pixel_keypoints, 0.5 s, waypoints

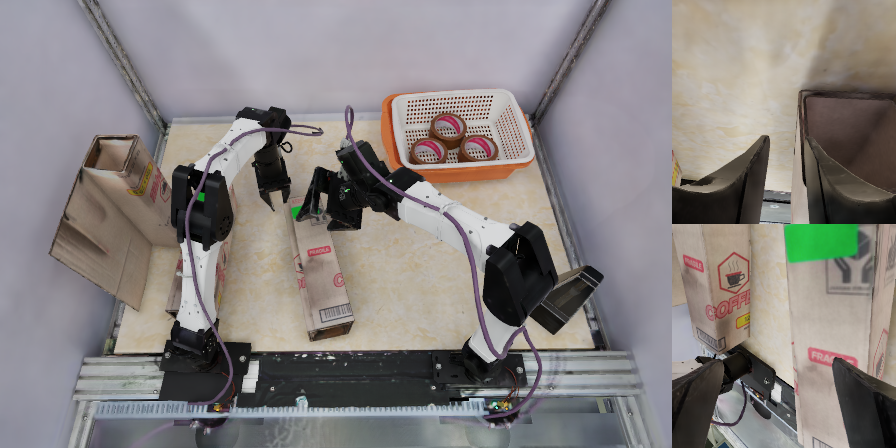R -42 -11 899, -64 11 76, 76 25 60, 80. L -150 -54 1057, 3 55 83, 97 -21 10, 25. Camera 961, -3 -49 -87

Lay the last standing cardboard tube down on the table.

R559422522513419550545427525 L414413364420415398398426388
